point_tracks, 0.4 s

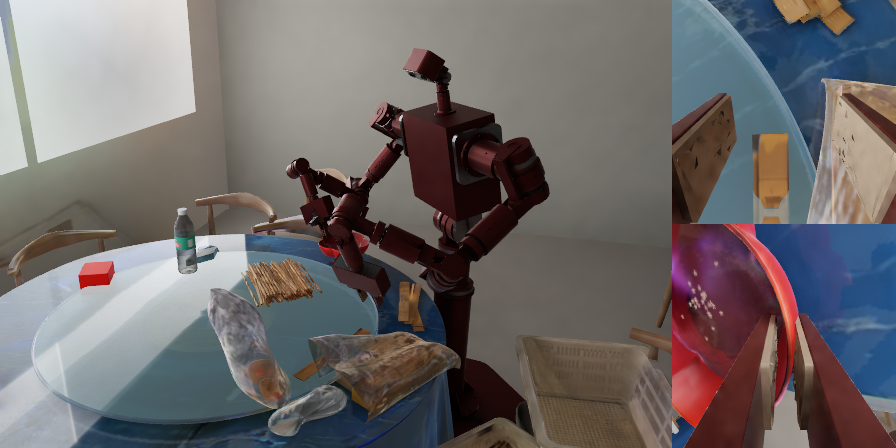R -32 45 2218, 34 94 -2, -61 24 75, 6. L 96 202 1594, 31 68 67, 78 22 -58, 43. Camera 871, 0 -94 -34
0: (316.4, 206.1, 2.221)
1: (329.5, 235.3, 2.208)
2: (325.3, 236.9, 2.228)
10: (359.2, 271.3, 1.513)
11: (381.4, 302.5, 1.575)
12: (362.2, 295.5, 1.612)

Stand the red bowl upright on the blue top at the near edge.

0: (316.6, 212.6, 2.221)
1: (329.6, 241.9, 2.212)
2: (326.3, 243.1, 2.227)
10: (359.1, 271.3, 1.513)
11: (381.4, 302.5, 1.575)
12: (362.1, 295.5, 1.612)
